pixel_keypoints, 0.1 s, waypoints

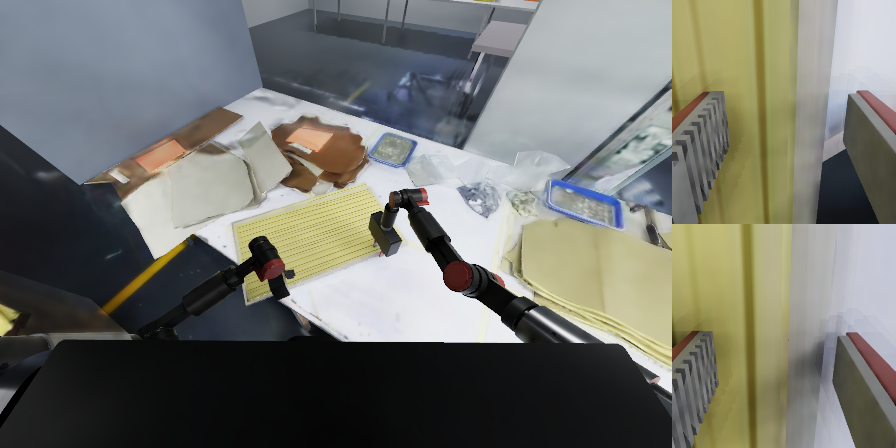R 171 102 868, 0 59 81, 38 75 -55, 40. L -191 225 782, 0 59 81, 39 75 -54, 40. Base. Camera 786, 0 -59 -81

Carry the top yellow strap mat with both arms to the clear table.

R548513501541534490543541515 L440573501449596515447588487 B500500500
